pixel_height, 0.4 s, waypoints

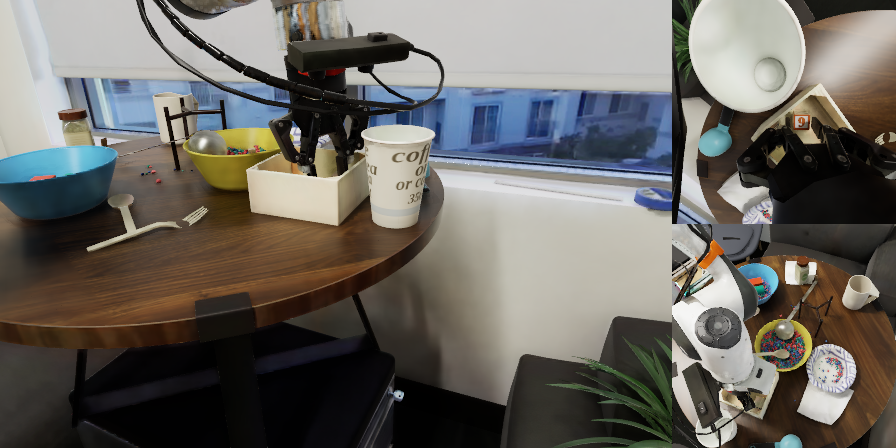R -16 204 586, 8 99 -6, -89 4 -46, 43. Camera 245, -1 42 91, 100 2 0

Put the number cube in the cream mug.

R327184033501499499499
